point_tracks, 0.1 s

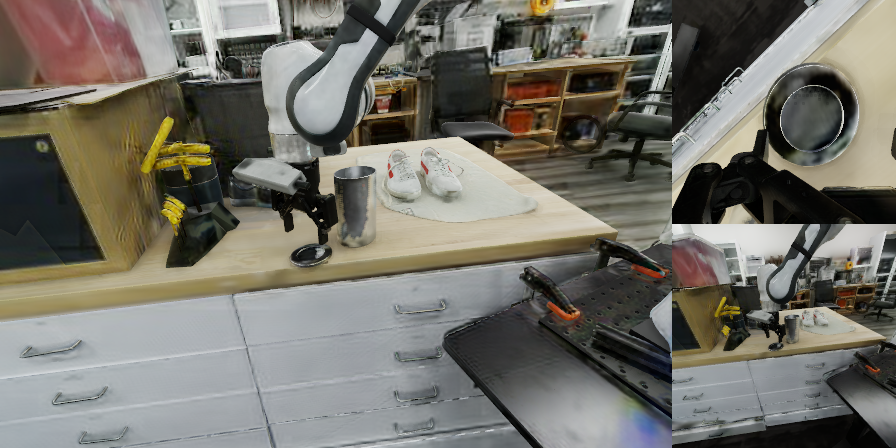R -61 26 694, 5 88 47, -79 -25 55, 87. Camera 388, -7 -88 -47
0: (300.0, 181.1, 0.638)
1: (326.6, 244.5, 0.664)
2: (287.0, 230.2, 0.724)

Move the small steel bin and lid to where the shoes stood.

0: (299.0, 148.6, 0.607)
1: (328.4, 216.1, 0.632)
2: (286.5, 204.4, 0.692)
